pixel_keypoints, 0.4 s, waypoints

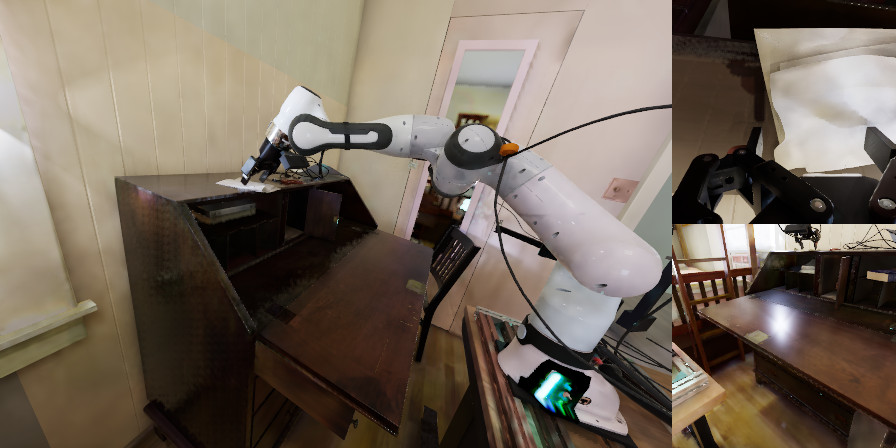R -286 -142 768, -62 66 42, -33 26 -91, 88. Camera 419, 16 -93 -33

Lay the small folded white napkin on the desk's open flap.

R435397504427436504406441504
